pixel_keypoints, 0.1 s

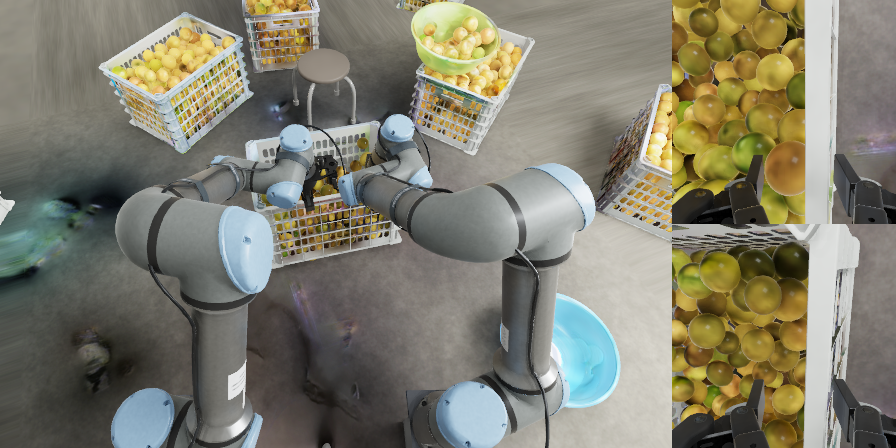R 108 -113 1247, -14 39 91, 22 91 -36, 49. L -85 -71 1227, 4 43 90, 22 87 -43, 51. Camera 1331, 1 -54 -84

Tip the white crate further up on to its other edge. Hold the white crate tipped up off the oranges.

R543415504531430505537463501 L468435503475478504470453501
